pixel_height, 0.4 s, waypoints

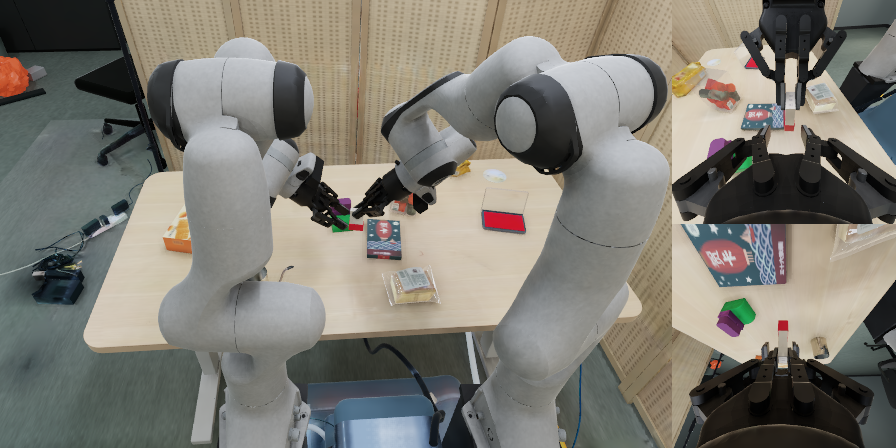R 62 755 874, -69 72 8, -11 0 -99, 14. L 17 788 885, 76 65 -6, -8 0 -100, 48. Camera 927, 0 68 74, 100 0 0

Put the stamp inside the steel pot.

R368209171499504500486 L318213170499493504506
